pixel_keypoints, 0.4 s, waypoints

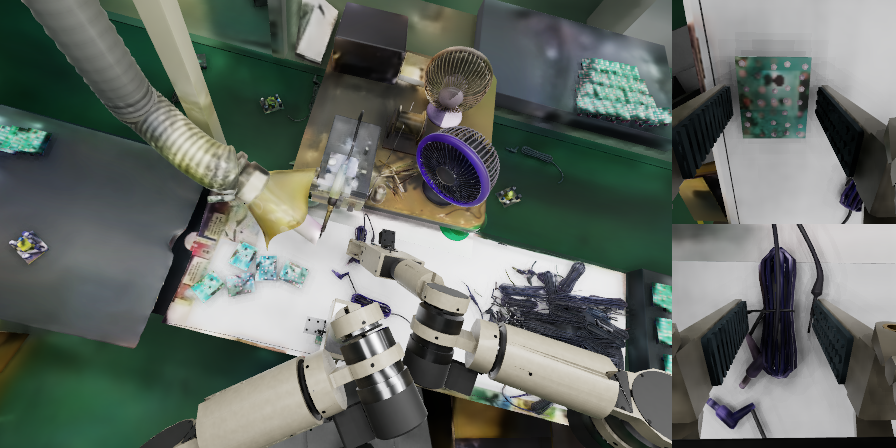R 60 48 720, -25 -14 96, 94 21 28, 41. L -10 217 649, -11 36 93, 24 -90 38, 53. Camera 703, 10 -36 -93

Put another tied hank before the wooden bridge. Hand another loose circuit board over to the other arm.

R553557478516531480544540483 L502659479500635485490697480
